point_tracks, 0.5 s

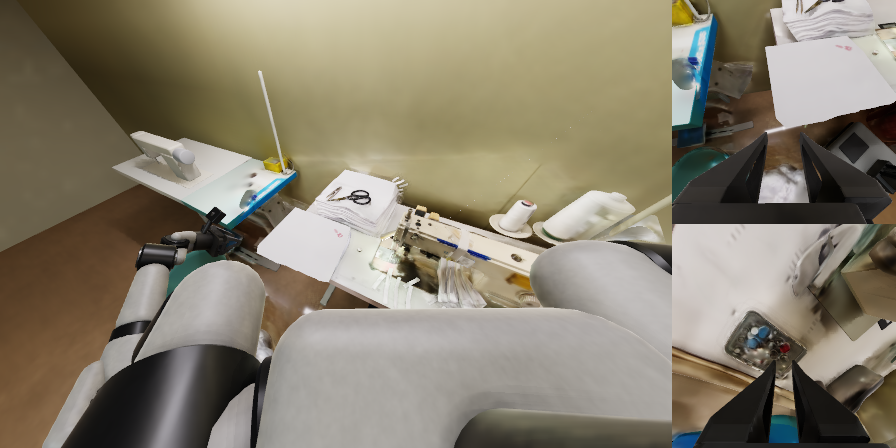R 692 304 517, -1 52 86, -23 -83 50, 19. L -361 55 668, 45 3 89, 79 45 -42, 39. Base. Camera 669, -2 -68 -74
0: (650.2, 333.4, 0.415)
1: (594.1, 342.5, 0.507)
2: (581.2, 326.4, 0.527)
10: (197.0, 241.2, 0.561)
11: (239.3, 243.5, 0.656)
12: (229.9, 235.5, 0.681)
base: (0.000, 0.000, 0.000)

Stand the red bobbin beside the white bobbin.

0: (648.6, 327.1, 0.423)
1: (593.7, 337.0, 0.516)
2: (581.3, 321.0, 0.536)
10: (197.1, 241.2, 0.562)
11: (239.4, 243.5, 0.656)
12: (229.9, 235.5, 0.681)
